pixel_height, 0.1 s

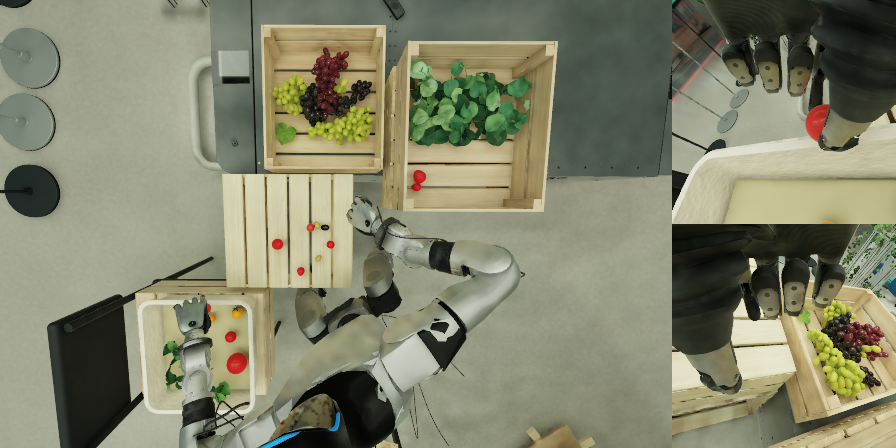R 76 712 -45, 14 99 -8, -89 16 42, 57, tips -15 57 143, -14 134 146, -20 81 88, -31 82 80, -48 89 77. L -381 718 -318, -13 97 -21, -34 16 93, 27, tips 7 73 141, 5 115 142, 11 84 89, 24 88 82, 39 94 78. Camera 987, 0 99 -10, 100 0 0

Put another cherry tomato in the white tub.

R365214275500500500502t500500500i500499500r500500500 L194320271499493506473i500500500
